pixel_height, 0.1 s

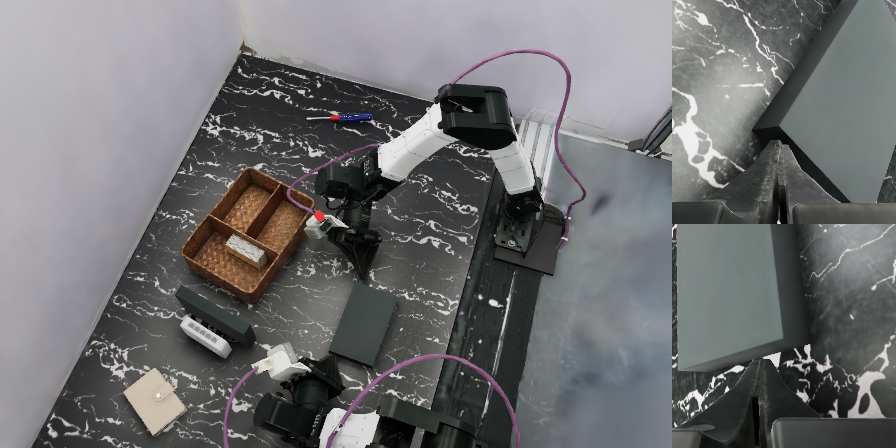R 49 1129 470, -15 35 -92, -65 67 36, 0. L -17 1135 290, 6 37 93, 71 -67 22, 0. Camera 1166, 0 89 46, 100 0 0

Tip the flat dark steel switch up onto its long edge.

R361277021502500498500 L333361019498500497500
